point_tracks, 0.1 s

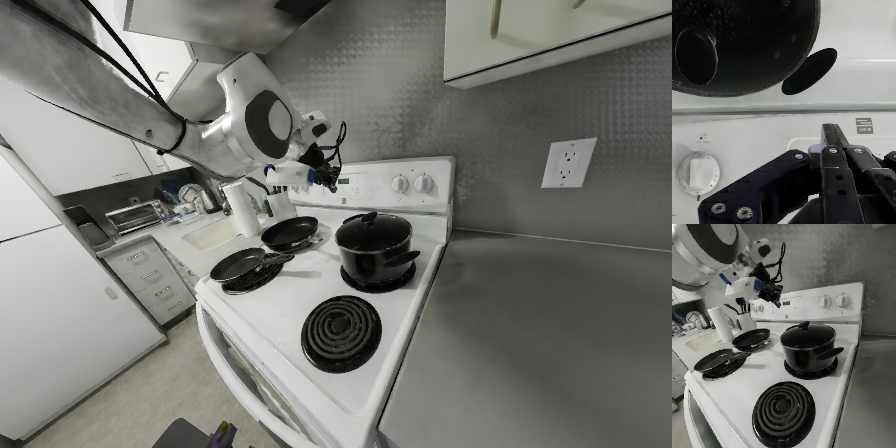R -8 -107 567, 47 44 77, -81 -15 57, 0. Camera 401, -21 -89 -41
0: (310.9, 160.8, 0.475)
1: (336.2, 188.6, 0.561)
2: (330.9, 188.4, 0.573)

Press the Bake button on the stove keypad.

0: (319.1, 158.5, 0.514)
1: (343.2, 182.9, 0.600)
2: (338.2, 182.8, 0.612)
